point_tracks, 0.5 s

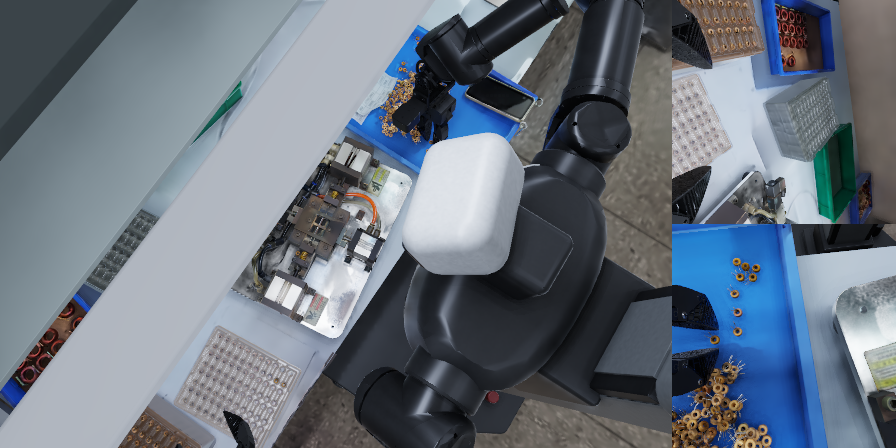R 241 -212 1356, 11 44 89, -73 -57 37, 18. L -246 366 981, -46 -52 72, 82 -56 13, 92. Camera 1288, 0 -23 -97
0: (434.3, 109.4, 1.249)
1: (437.6, 143.5, 1.349)
2: (425.7, 135.8, 1.363)
10: (221.3, 481.5, 0.895)
11: (226.9, 406.3, 0.988)
12: (174.5, 443.7, 0.974)

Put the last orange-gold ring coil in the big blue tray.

0: (432.9, 103.4, 1.201)
1: (436.6, 139.3, 1.300)
2: (423.9, 131.5, 1.314)
